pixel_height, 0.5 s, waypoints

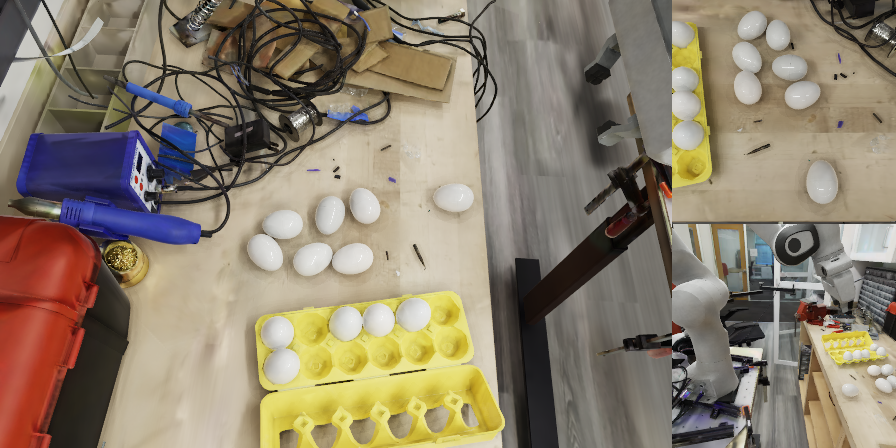R 269 381 328, -40 92 3, 7 0 100, 63. Camera 711, 1 89 45, 100 -1 0

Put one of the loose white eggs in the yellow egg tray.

R545108282495502430504
